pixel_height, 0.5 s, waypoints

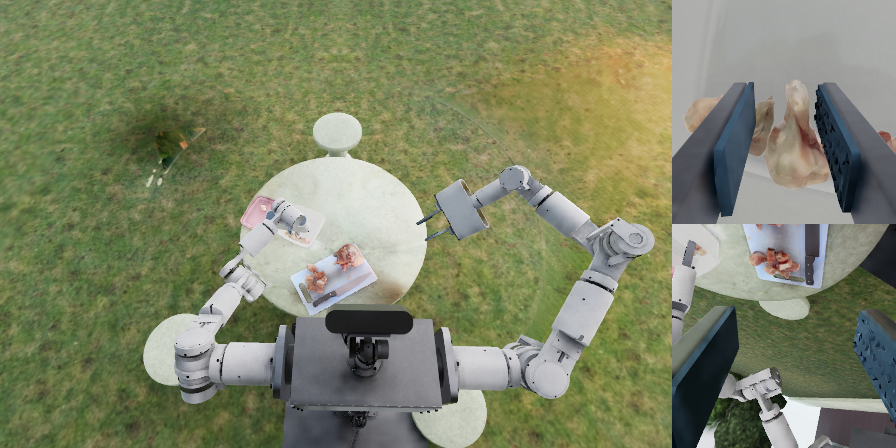R 269 1011 550, -68 72 -11, 40 24 -89, 51. L -208 1333 723, 4 98 20, 98 -1 -19, 27. Camera 1355, -2 87 50, 100 2 0

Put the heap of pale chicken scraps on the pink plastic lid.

R425230344500500500499 L293232022500501502473
